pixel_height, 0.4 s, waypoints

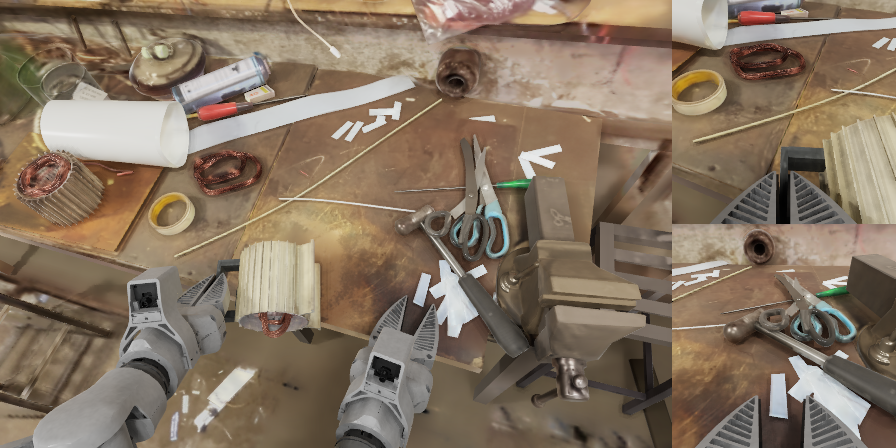R 33 644 206, 32 52 79, 93 0 -37, 33. L -281 609 256, -4 68 73, 100 0 5, 7. Base. Camera 687, -12 86 49, 99 14 0

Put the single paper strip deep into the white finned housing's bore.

R418309045 L217283077500499500493 B500500500
